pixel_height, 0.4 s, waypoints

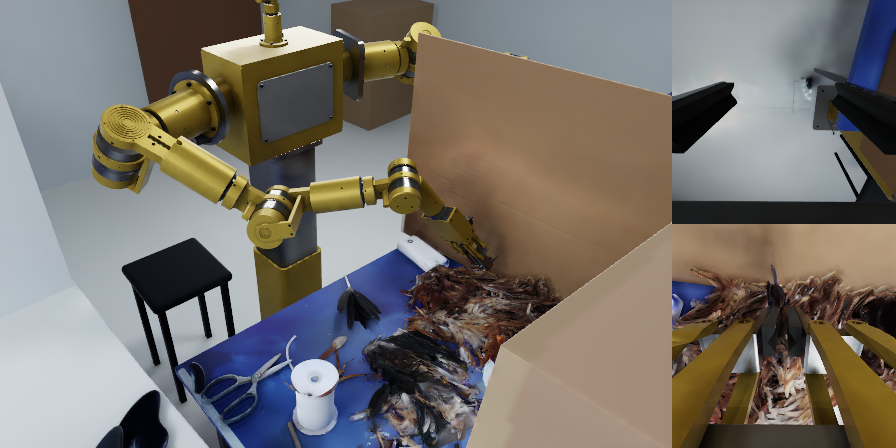R 365 835 1047, 61 78 16, 61 -32 -73, 8. L 481 823 1365, 2 100 2, -74 2 -68, 91. Camera 966, 0 56 83, 100 0 0

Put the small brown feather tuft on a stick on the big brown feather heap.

R484267119500500500495 L499193143
